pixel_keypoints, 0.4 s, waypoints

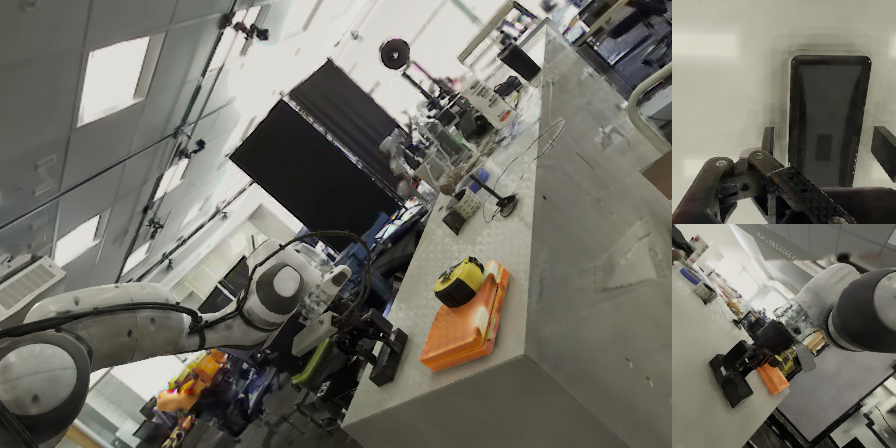R 105 274 868, 75 65 10, -55 54 63, 73. Camera 345, -75 -65 -7

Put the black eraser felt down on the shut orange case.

R509641503556691526547699482
